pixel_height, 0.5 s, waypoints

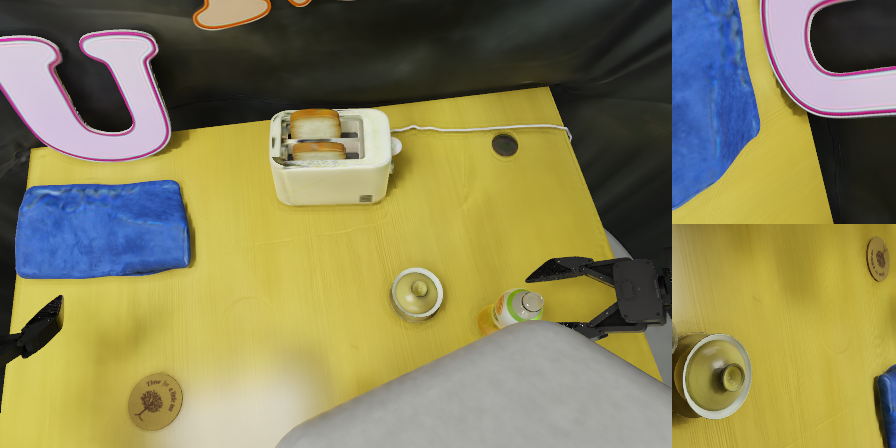R 296 689 148, -79 61 4, 5 0 100, 63. L -432 645 162, 19 58 79, 97 0 -23, 92. Camera 880, 0 93 37, 100 0 0

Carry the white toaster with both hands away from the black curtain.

R540302198500500500500 L044279232500501496468
